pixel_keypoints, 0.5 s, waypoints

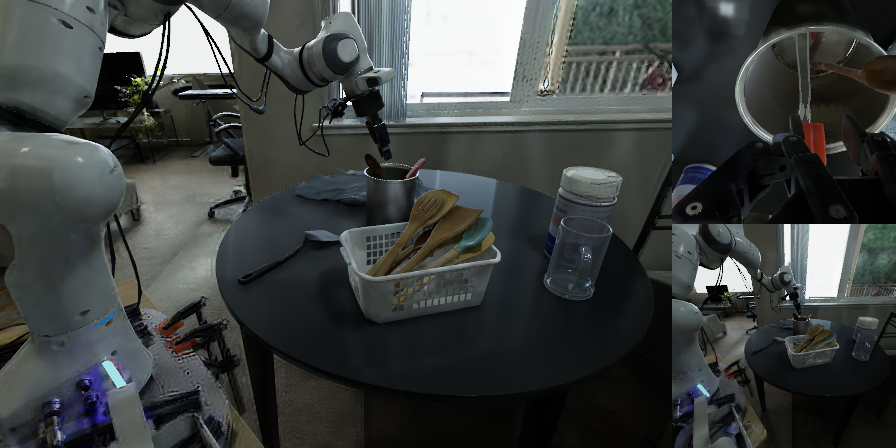R 132 -186 988, 37 85 37, -11 -36 93, 34. Camera 499, -3 -89 -46

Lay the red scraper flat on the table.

R549381537567444538562439529
